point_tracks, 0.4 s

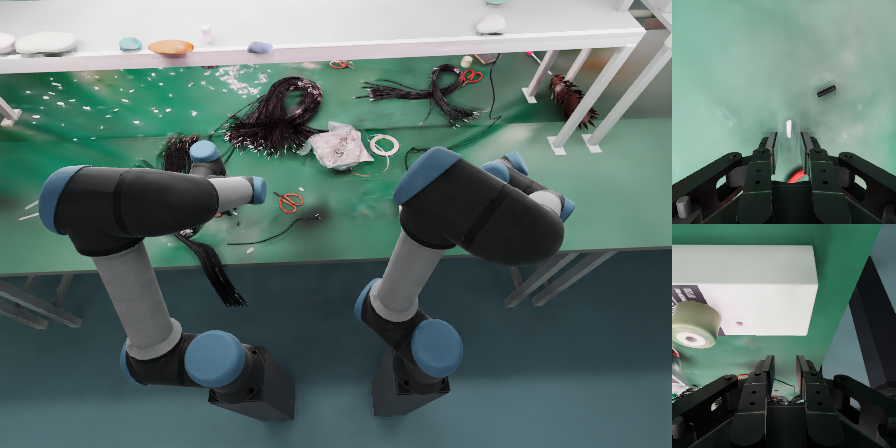R 276 -45 1110, -70 38 60, 1 85 -53, 21. L -371 -53 1250, 1 53 85, -40 78 -48, 21. Camera 1049, -1 -53 -85
0: (459.4, 192.9, 1.038)
1: (423.5, 204.3, 1.120)
2: (425.4, 215.1, 1.099)
10: (220.8, 187.9, 1.148)
11: (227.3, 213.4, 1.240)
12: (233.7, 204.5, 1.260)

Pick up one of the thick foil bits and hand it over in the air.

10: (221.1, 188.5, 1.151)
11: (227.6, 213.9, 1.243)
12: (234.0, 205.0, 1.263)
